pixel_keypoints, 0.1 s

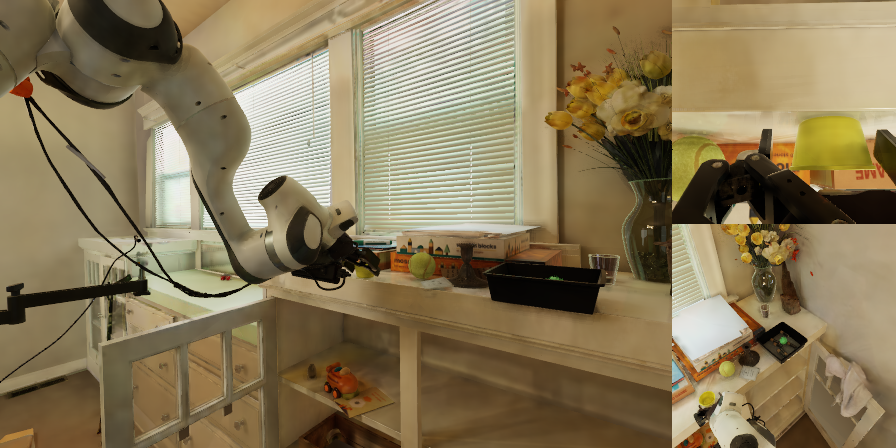R 74 118 830, 57 54 61, -73 -1 69, 76. Camera 164, -2 -100 -3

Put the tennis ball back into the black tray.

R501529504542567507514562501
